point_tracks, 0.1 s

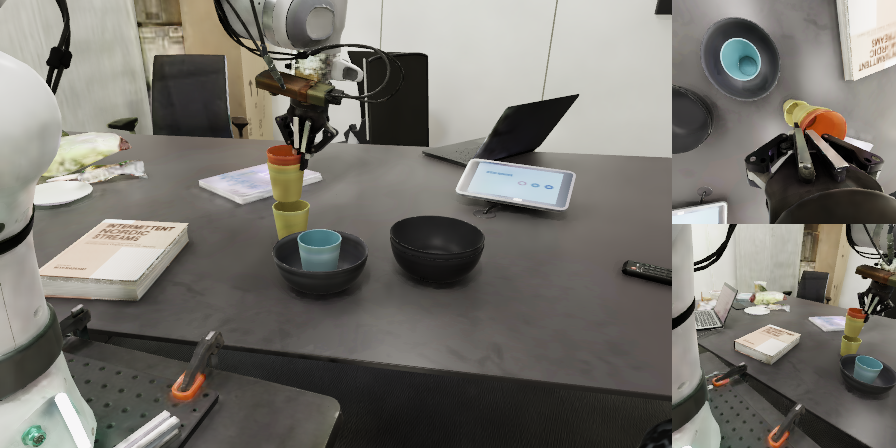R -67 -121 981, -15 88 46, -89 -32 33, 6. Camera 459, 0 -92 -40
0: (309.4, 102.6, 0.926)
1: (307.6, 164.5, 0.976)
2: (296.3, 160.9, 0.985)

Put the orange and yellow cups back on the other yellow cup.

0: (311.2, 102.1, 0.933)
1: (309.6, 163.6, 0.983)
2: (300.7, 161.0, 0.990)
